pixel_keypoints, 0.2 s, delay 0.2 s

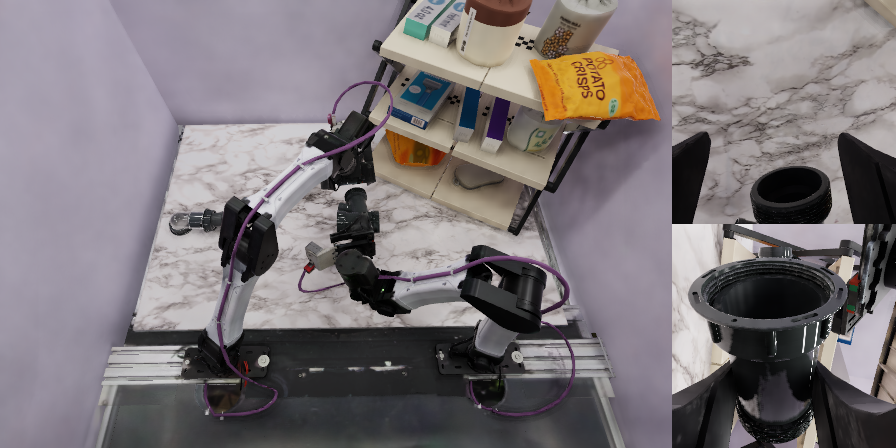R 65 -2 904, -15 -75 65, -10 -64 -76, 48. L 37 -111 978, 13 -2 99, 98 -13 -13, 85. Camera 940, 0 -50 -87

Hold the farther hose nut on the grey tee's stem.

R558519498536483491534472532 L479410522515418504476411524
